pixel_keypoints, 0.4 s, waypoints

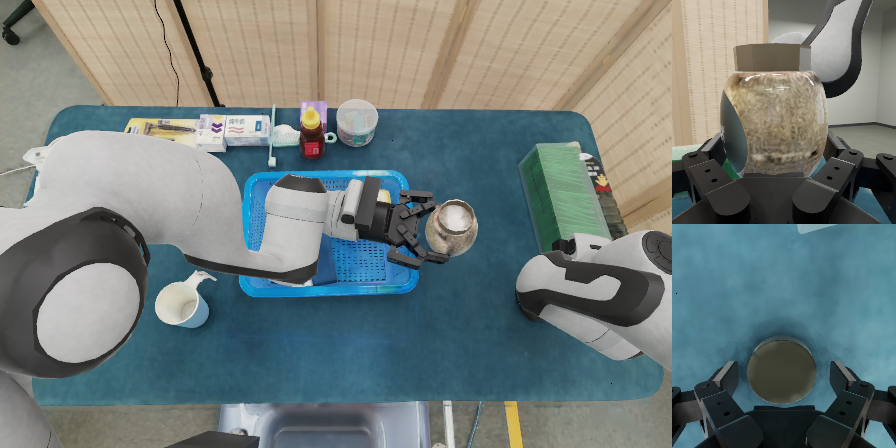R 430 165 807, -2 39 92, 98 19 -6, 80. L 198 19 681, 96 18 -19, -24 89 -38, 82. Camera 826, 2 -39 -92

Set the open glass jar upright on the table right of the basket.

R791553259711577297775594292 L545497500609539511614493489
